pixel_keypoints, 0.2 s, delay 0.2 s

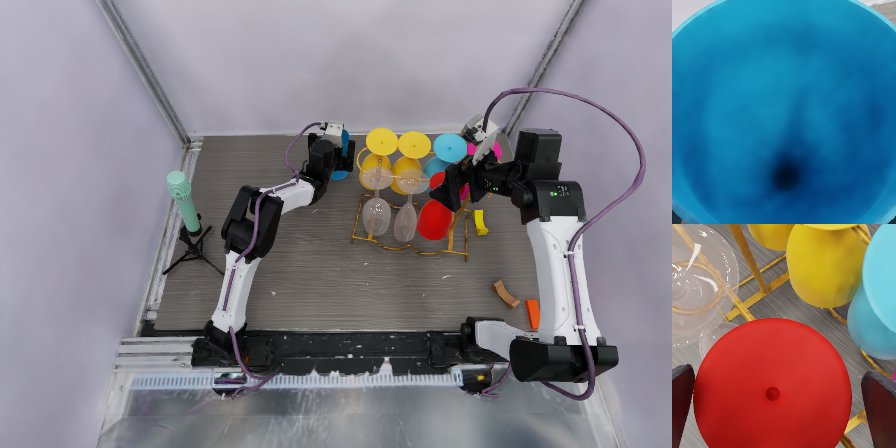R 242 -92 764, -61 -30 73, 72 -59 37, 87. L -1 -230 1122, 25 -68 69, 97 21 -14, 87. Camera 973, -3 -49 -87

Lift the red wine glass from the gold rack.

R663458501594460499626417502 L490428505517400506482390507
